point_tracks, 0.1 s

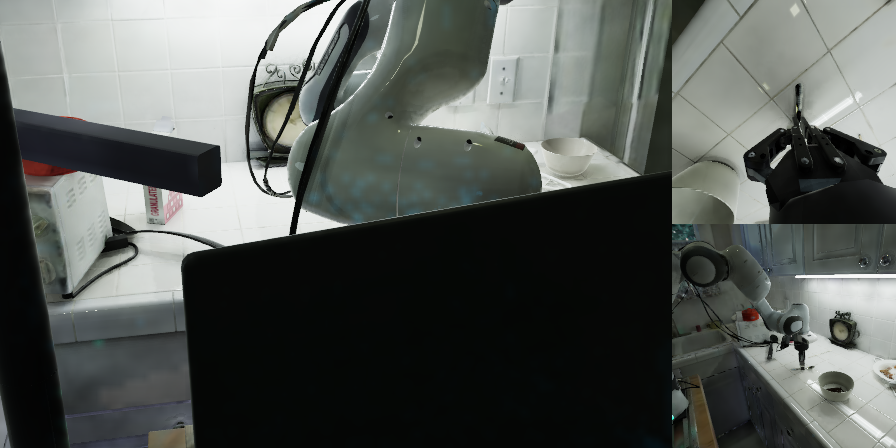R 36 -1 1487, 0 91 42, -89 -19 42, 6. Camera 648, 0 -90 -43
0: (355.1, 164.3, 1.436)
1: (361.0, 224.6, 1.482)
2: (348.6, 222.0, 1.493)

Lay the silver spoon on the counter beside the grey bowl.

0: (355.1, 164.2, 1.437)
1: (359.3, 224.2, 1.483)
2: (349.9, 222.2, 1.492)
